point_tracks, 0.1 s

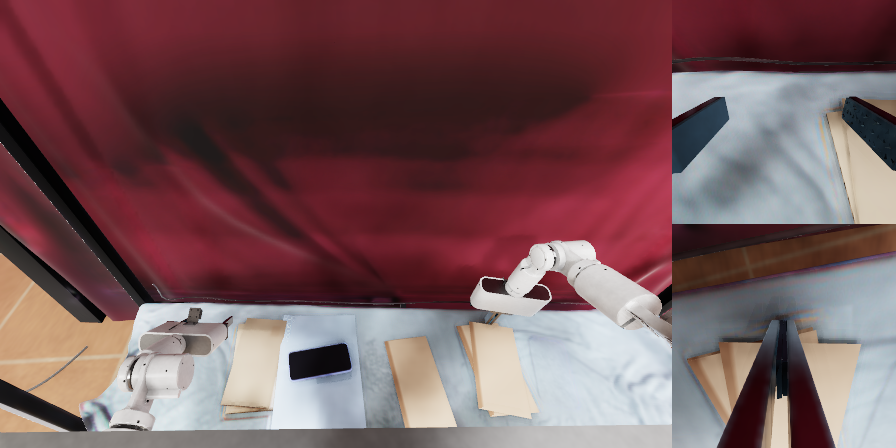R 442 275 920, 2 65 76, 98 13 -13, 0. L -340 262 870, 4 1 100, 100 2 -4, 94. Base. Camera 865, -1 -71 -70
0: (505.7, 300.2, 0.828)
1: (485.9, 319.0, 0.921)
2: (493.2, 320.1, 0.919)
10: (189.1, 335.3, 0.750)
11: (231.7, 321.0, 0.868)
12: (190.4, 319.6, 0.872)
base: (0.000, 0.000, 0.000)

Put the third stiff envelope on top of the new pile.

0: (506.0, 301.3, 0.827)
1: (486.2, 320.1, 0.920)
2: (493.4, 321.2, 0.917)
10: (189.0, 335.3, 0.750)
11: (231.6, 321.0, 0.868)
12: (190.3, 319.6, 0.872)
base: (0.000, 0.000, -0.001)
